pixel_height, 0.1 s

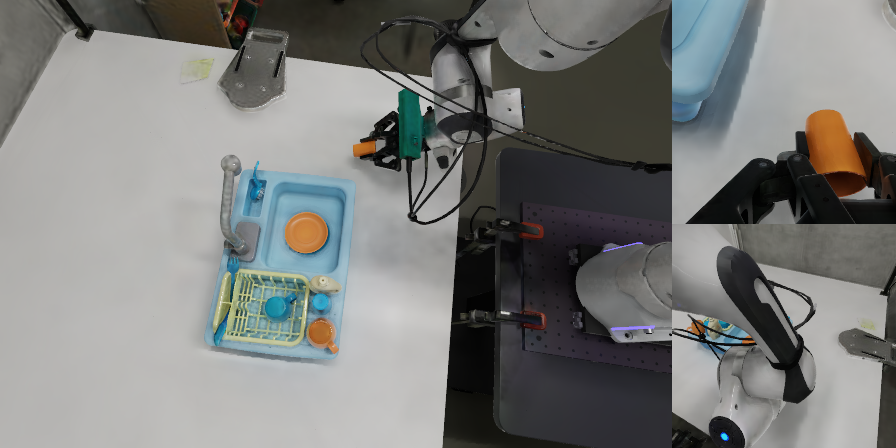R 71 745 438, -77 63 13, 1 -19 98, 39. Camera 829, 0 95 32, 100 0 0

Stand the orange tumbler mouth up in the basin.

R361147118522482492461
